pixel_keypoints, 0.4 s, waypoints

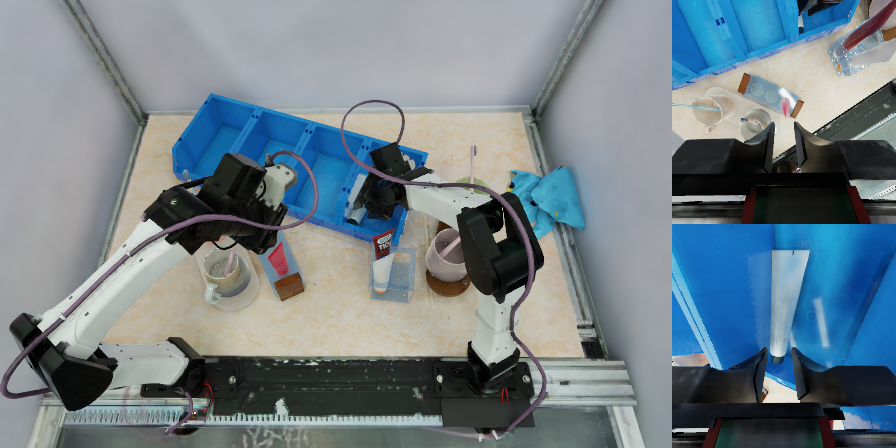R 70 -39 1064, -25 1 97, 86 47 21, 40. L -133 21 834, 36 1 93, 80 52 -31, 30. Camera 964, -3 -49 -87

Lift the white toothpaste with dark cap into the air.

R544472509517468507535483507 L394519495441529494420506497
